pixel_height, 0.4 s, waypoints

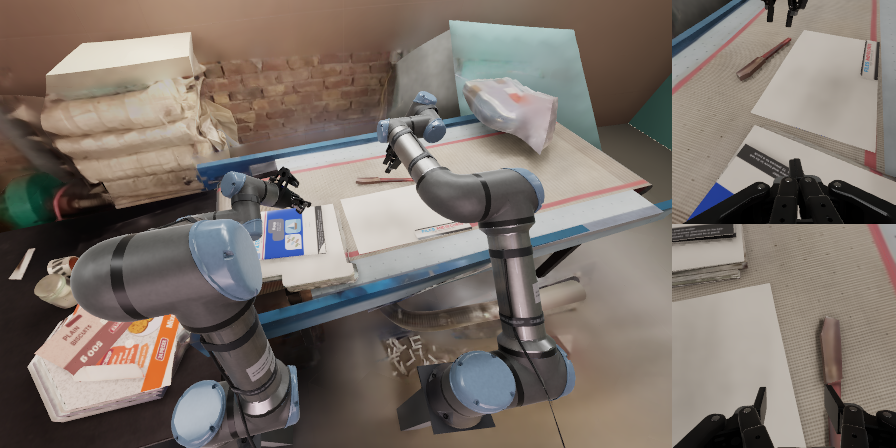R 195 764 946, -35 94 -2, -4 1 100, 57. L -126 724 693, 58 71 41, 58 0 -82, 1. Camera 913, -2 77 64, 100 3 0

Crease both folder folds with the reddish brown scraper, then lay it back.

R387166152501500500500 L308205189500500500499
